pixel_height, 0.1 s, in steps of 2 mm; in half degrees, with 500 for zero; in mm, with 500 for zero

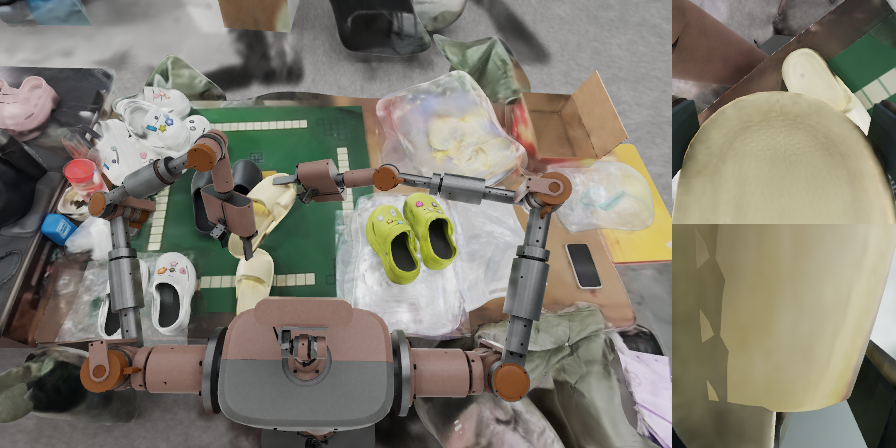R -126 866 604, -94 32 9, -33 -95 -1, 45. L -235 910 444, 3 91 -42, -81 27 52, 78. Camera 1900, 2 87 49, 100 -2 0

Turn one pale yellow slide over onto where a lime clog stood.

R282187517500500500455 L232245505501499500501
